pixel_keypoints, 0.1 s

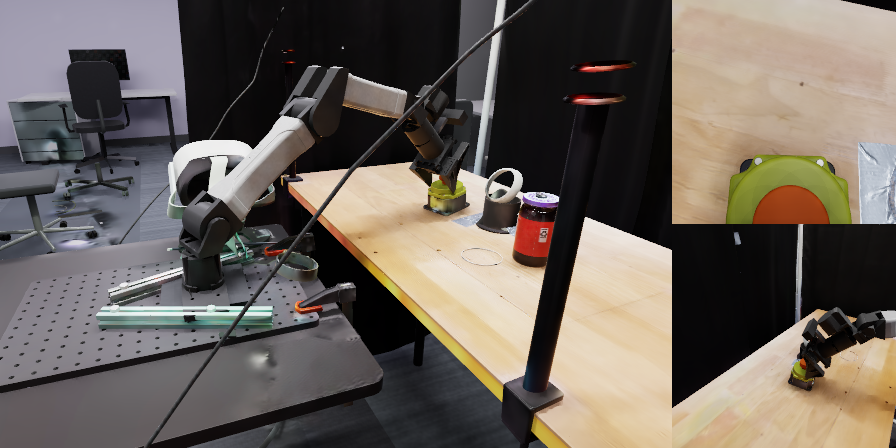R 259 -95 1133, 57 50 65, 62 26 -74, 69. Camera 398, 0 -93 -37

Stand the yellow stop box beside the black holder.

R582405506592440504616449515
